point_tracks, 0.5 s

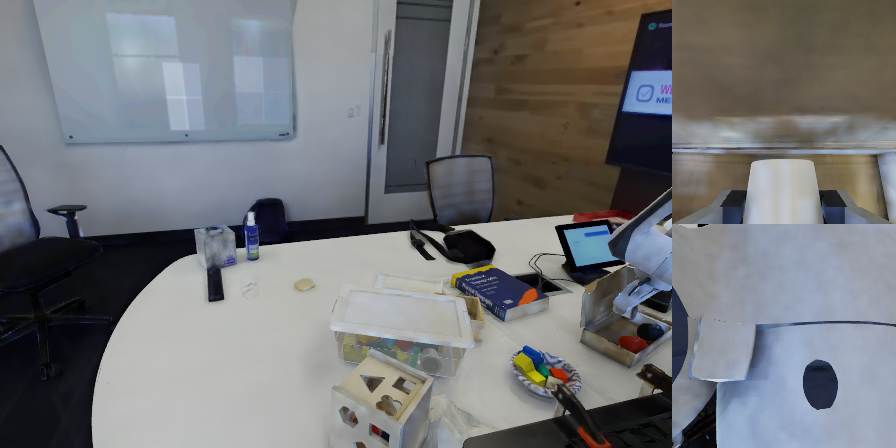R 810 232 1061, -18 80 57, 85 -17 50, 38. Camera 660, 2 -94 -35
0: (654.8, 276.1, 0.992)
1: (621.5, 310.0, 1.047)
2: (631.2, 304.2, 1.076)

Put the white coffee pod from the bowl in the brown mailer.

0: (653.8, 276.7, 0.994)
1: (621.0, 310.5, 1.048)
2: (629.9, 305.3, 1.076)
